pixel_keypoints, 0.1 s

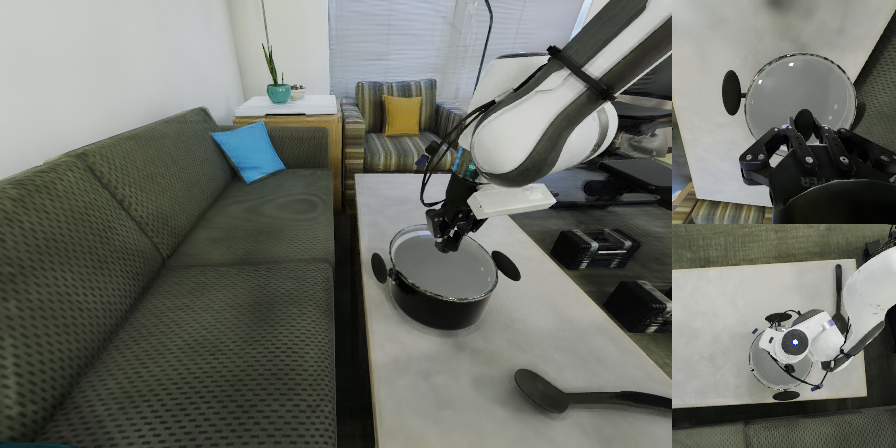R 241 41 581, -3 78 62, -97 12 -20, 36. Camera 521, -1 -84 -54

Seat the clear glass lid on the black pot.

R631464493618534485609536498
